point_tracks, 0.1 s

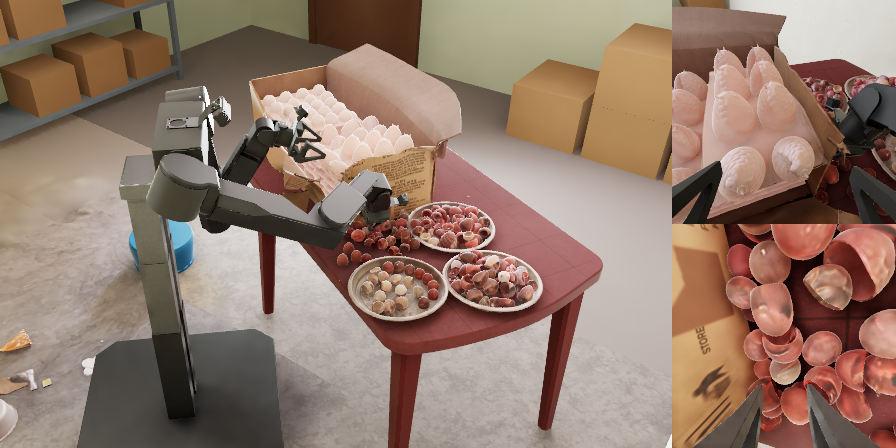R 101 -1 2066, -12 59 80, 30 79 -54, 34. L -48 -225 2016, 92 23 32, 14 57 -81, 99. Camera 1217, 0 -83 -56
0: (376.3, 198.6, 1.970)
1: (366.7, 216.5, 2.081)
2: (372.6, 230.7, 2.052)
10: (280.7, 135.7, 1.978)
11: (322.0, 156.9, 1.968)
12: (317.2, 137.5, 2.065)

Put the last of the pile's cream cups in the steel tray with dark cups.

0: (374.4, 201.6, 1.985)
1: (364.5, 219.0, 2.095)
2: (370.5, 233.4, 2.066)
